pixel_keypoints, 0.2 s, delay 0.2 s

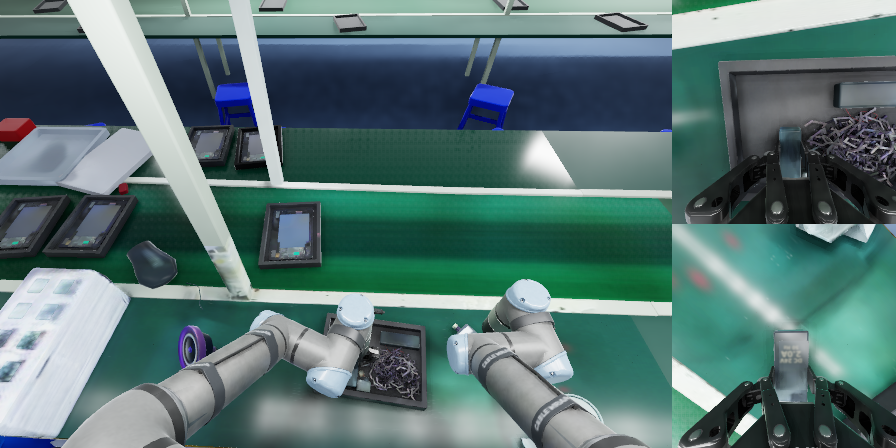R 414 350 916, 2 65 76, -78 49 -39, 51. L 48 376 899, 2 65 76, 98 12 -13, 34. Camera 965, -2 -64 -76

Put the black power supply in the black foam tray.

R662653478650674472643685488 L518677498529704497505698499
